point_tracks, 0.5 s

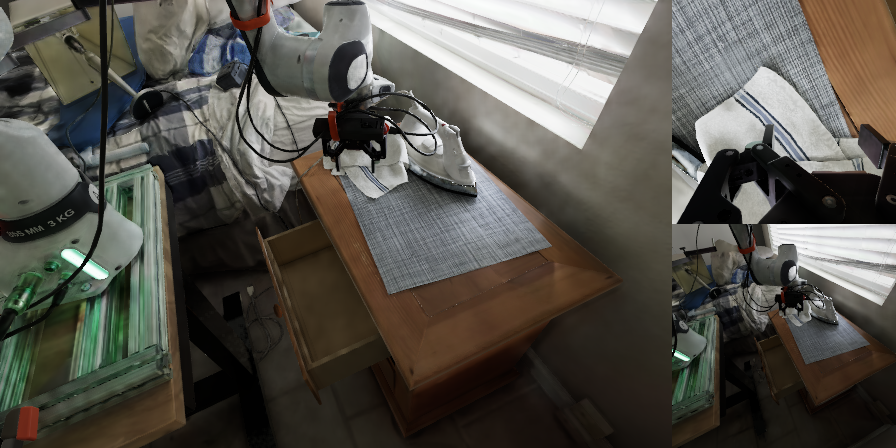R 48 -130 788, 9 68 73, -98 -9 20, 79. Camera 815, -12 -67 -74
0: (353.5, 124.8, 0.701)
1: (376.8, 170.8, 0.778)
2: (335.9, 168.5, 0.798)

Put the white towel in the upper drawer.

0: (354.2, 133.4, 0.720)
1: (378.6, 176.6, 0.797)
2: (338.9, 175.0, 0.820)
